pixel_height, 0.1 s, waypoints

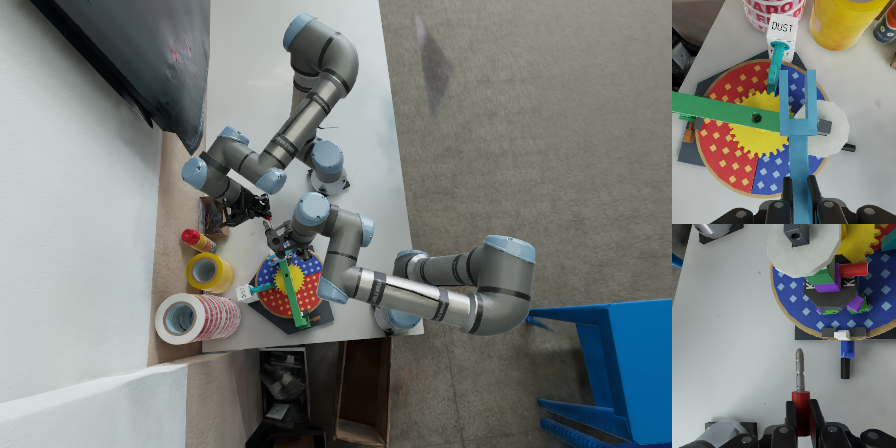R -230 1146 345, 46 88 -12, -86 41 -32, 13. L -128 1076 218, -24 96 -11, -49 -3 87, 13. Camera 1429, 0 96 26, 100 0 0

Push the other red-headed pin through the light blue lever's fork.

R268221302501502495488 L295245350498512500487
